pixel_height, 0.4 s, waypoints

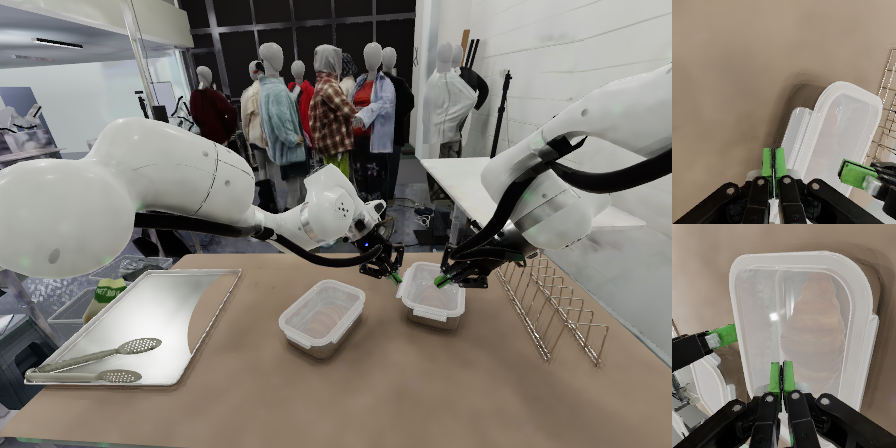R 228 427 570, -63 74 26, 68 68 -28, 0. L 132 448 617, 53 85 -2, 85 -53 -3, 0. Camera 504, -2 42 91, 100 5 0

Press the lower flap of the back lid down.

R441284069499500499501 L402282047500500500501
